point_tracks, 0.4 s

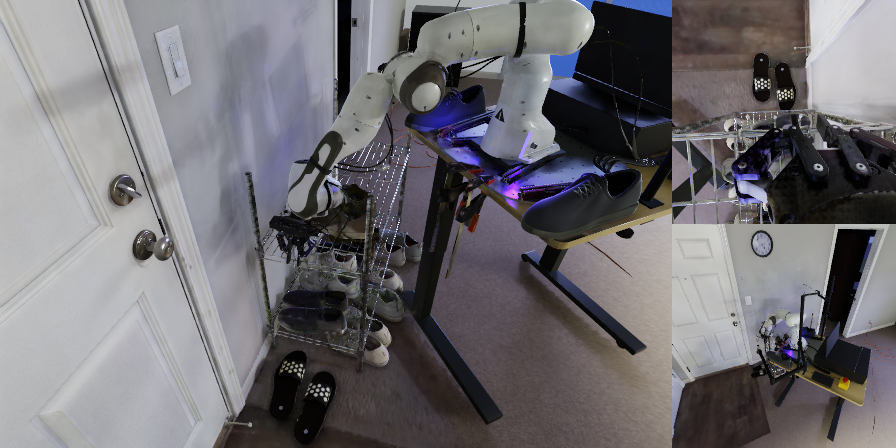R -141 123 1291, -14 90 41, -95 -24 21, 32. Camera 570, 0 -78 -62
0: (297.4, 228.7, 1.242)
1: (301.2, 262.8, 1.285)
2: (286.9, 258.9, 1.296)

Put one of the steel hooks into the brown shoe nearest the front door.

0: (298.6, 230.1, 1.259)
1: (297.8, 262.2, 1.308)
2: (292.3, 260.6, 1.312)
